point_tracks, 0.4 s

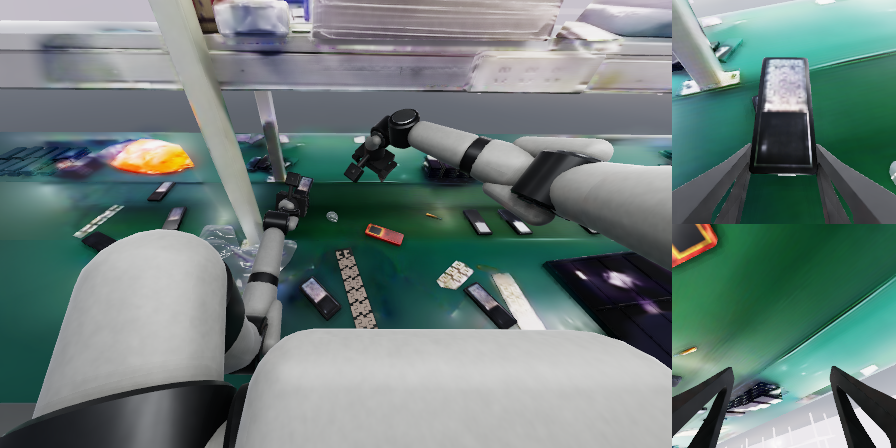R 122 -171 697, 12 37 92, -70 -62 35, 80. L -139 -94 789, 13 -36 92, 97 22 -6, 52. Base. Camera 566, 1 -69 -72
0: (375.0, 146.0, 0.586)
1: (385.2, 180.4, 0.679)
2: (362.0, 164.0, 0.714)
10: (287.3, 208.2, 0.678)
11: (307.9, 200.8, 0.787)
12: (289.2, 196.7, 0.791)
base: (0.000, 0.000, 0.000)

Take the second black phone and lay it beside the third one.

0: (375.0, 146.0, 0.586)
1: (385.4, 180.5, 0.679)
2: (361.8, 163.9, 0.714)
10: (279.0, 203.3, 0.697)
11: (290.1, 199.9, 0.817)
12: (275.8, 200.1, 0.810)
